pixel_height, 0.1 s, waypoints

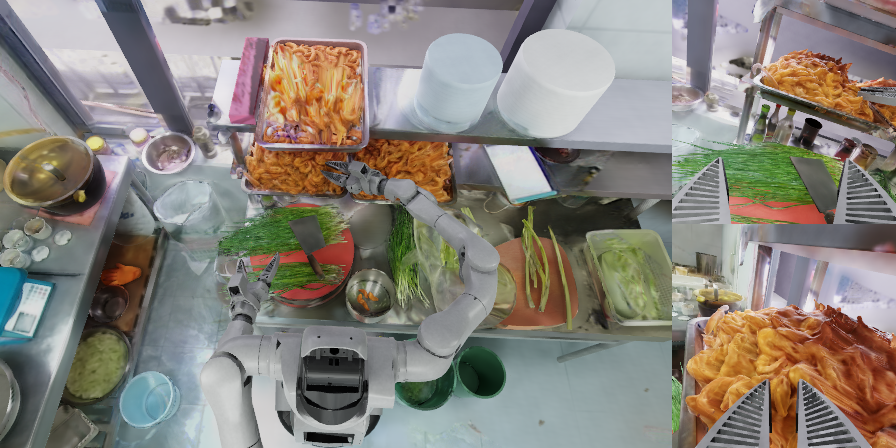R -9 1204 856, -78 35 52, 48 -21 85, 27. L -227 1231 509, 6 38 92, 95 -30 6, 119. Camera 1602, 2 89 46, 100 -2 0

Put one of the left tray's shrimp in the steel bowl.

R326169391500500500502
